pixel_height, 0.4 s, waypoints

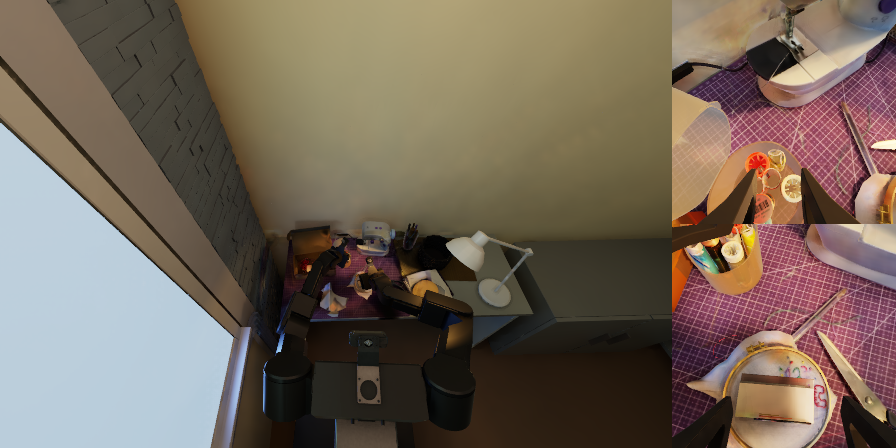R 134 1132 591, -21 77 60, 95 0 32, 66. L 34 1127 711, 51 65 57, 75 0 -66, 27. Camera 1216, -1 78 63, 100 2 0

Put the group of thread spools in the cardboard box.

R370272111507496502491 L346254089500501500501
